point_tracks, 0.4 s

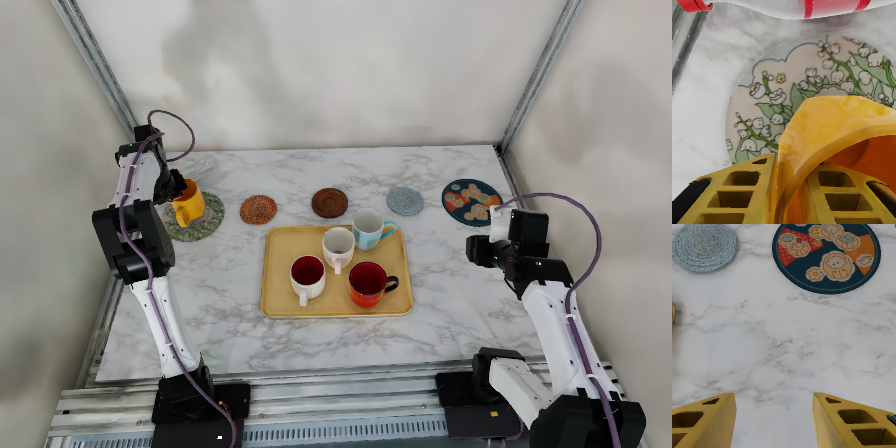R 337 46 869, -2 -16 99, 100 -2 2, 39. L -447 -70 1025, -19 31 93, 86 -41 31, 9. Camera 897, 1 -57 -82
0: (507.2, 256.9, 0.751)
1: (470.0, 244.4, 0.868)
2: (495.3, 243.9, 0.870)
10: (159.8, 179.7, 0.913)
11: (176.1, 196.2, 1.029)
12: (165.6, 200.4, 1.020)

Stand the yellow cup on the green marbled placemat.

0: (507.2, 256.8, 0.751)
1: (470.1, 244.3, 0.868)
2: (495.2, 243.9, 0.870)
10: (159.5, 182.3, 0.925)
11: (174.2, 199.2, 1.040)
12: (166.9, 202.1, 1.033)
